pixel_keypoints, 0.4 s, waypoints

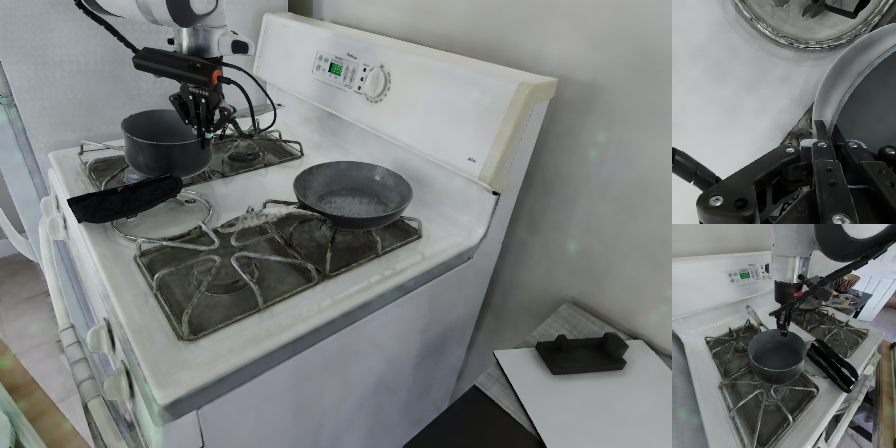R -258 -161 815, -14 81 57, -94 -29 17, 4. Camera 420, 6 -84 -55

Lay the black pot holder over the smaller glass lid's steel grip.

R361275494369370494361367492
